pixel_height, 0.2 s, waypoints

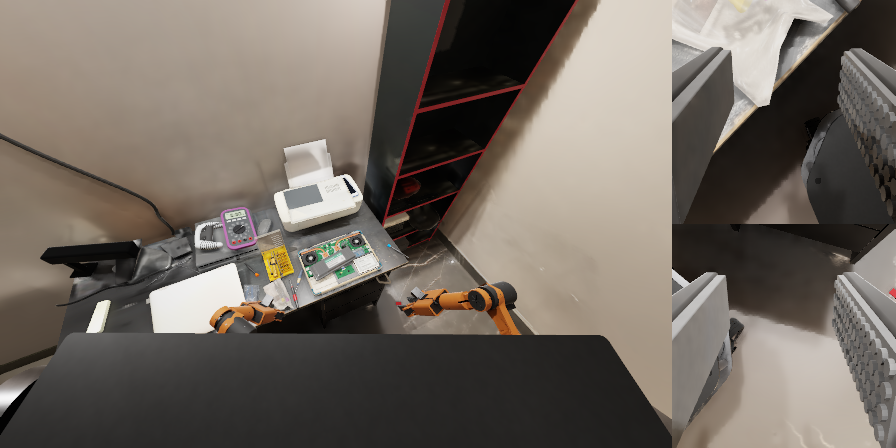R 261 831 280, -24 93 28, 77 1 64, 38. L -212 860 267, 16 93 34, 92 -2 -40, 39. Base. Camera 956, 1 79 61, 100 -1 0

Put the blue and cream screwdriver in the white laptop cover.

R406304125500500500499 L277310096500500500499 B508494505
